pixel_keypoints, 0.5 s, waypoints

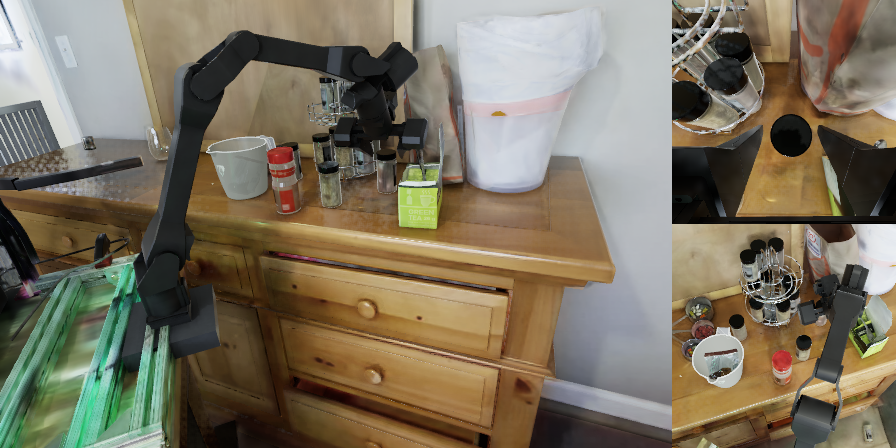R 109 -154 846, 30 43 85, 92 12 -38, 64. Camera 347, -9 -89 -46

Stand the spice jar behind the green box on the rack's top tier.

R538340500535393497565396504
